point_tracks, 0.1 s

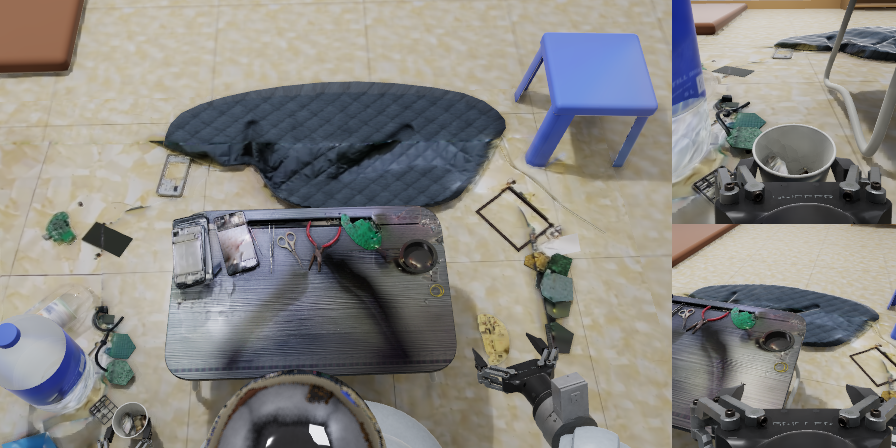R 295 212 1127, -23 -40 89, 96 -25 14, 102. L -461 446 1417, 0 -60 80, 100 0 0, 73. Camera 1542, 0 -47 -88
0: (533.4, 383.3, 1.021)
1: (467.9, 351.0, 1.119)
2: (530.0, 332.4, 1.136)
10: (117.9, 468.9, 1.321)
11: (153.3, 420.7, 1.417)
12: (112.4, 420.6, 1.417)

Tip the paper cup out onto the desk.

10: (109.1, 464.3, 1.267)
11: (144.1, 414.1, 1.362)
12: (105.5, 414.1, 1.362)
